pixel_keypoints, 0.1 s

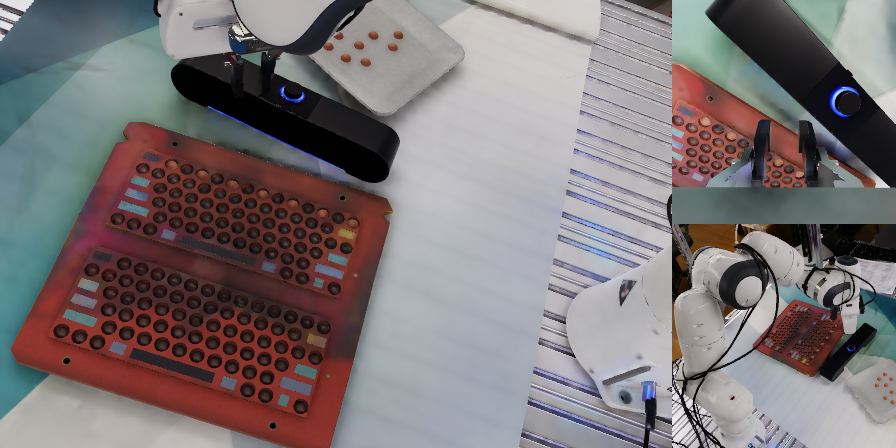R -104 -170 791, -16 50 85, 92 -23 31, 24. Camera 733, 18 -47 -87

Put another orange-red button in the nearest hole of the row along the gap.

R457151528431267527460256526
